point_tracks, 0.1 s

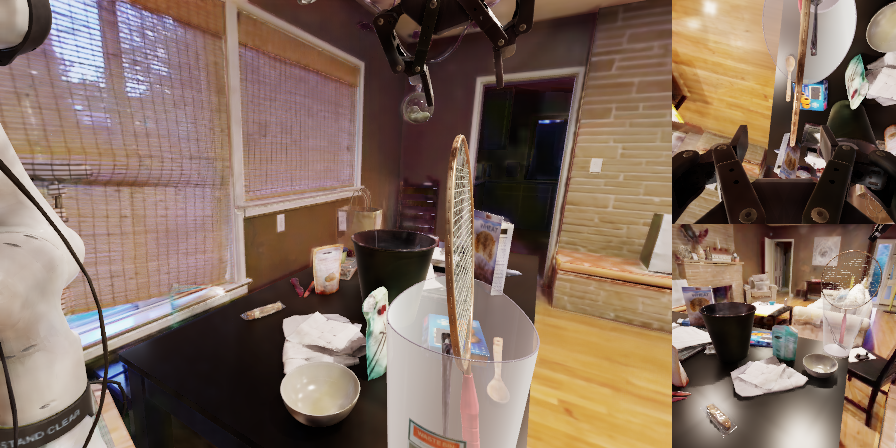R 137 -145 353, 38 73 57, -89 11 44, 66. Camera 531, 2 -98 -20
0: (441.5, -45.2, 0.284)
1: (508.0, 76.1, 0.334)
2: (422.9, 99.8, 0.372)

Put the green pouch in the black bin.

0: (438.5, -47.3, 0.279)
1: (505.4, 77.6, 0.328)
2: (419.0, 100.9, 0.366)
